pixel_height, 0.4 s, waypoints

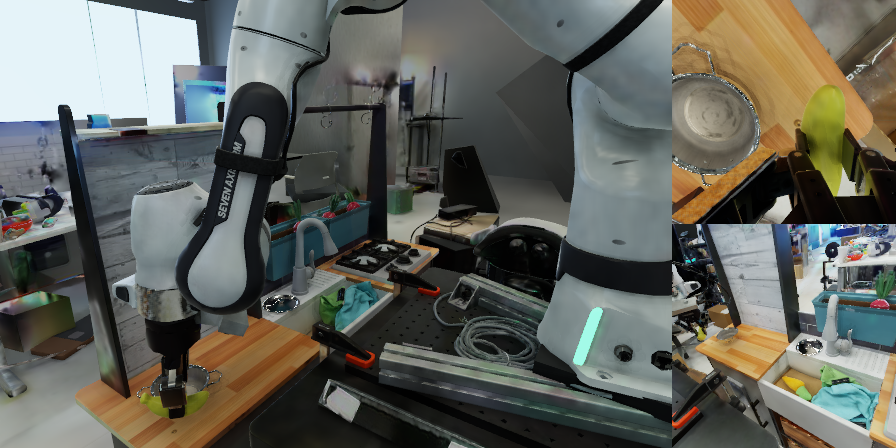R -244 443 513, -8 100 2, 29 4 -96, 25. Camera 509, 0 29 96, 100 0 0

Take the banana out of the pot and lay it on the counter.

R183416040502497500475
